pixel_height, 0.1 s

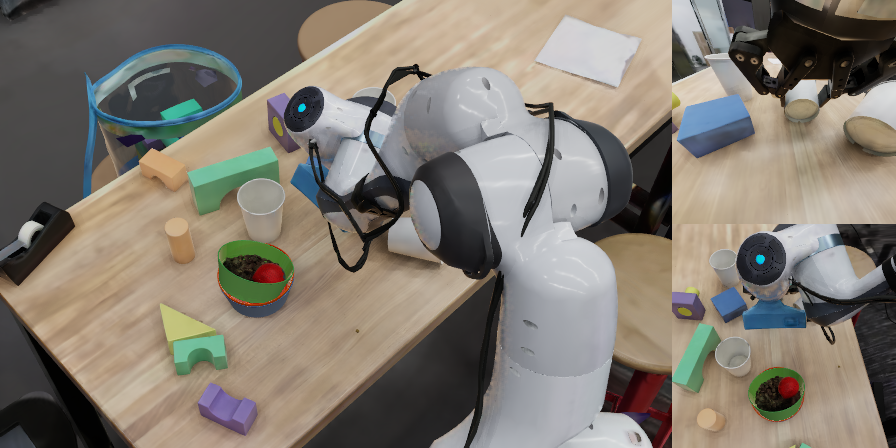R 95 1090 967, 41 85 33, 63 0 -77, 58. Camera 1130, 0 78 63, 100 0 0

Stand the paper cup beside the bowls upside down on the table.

R389183047499501501499
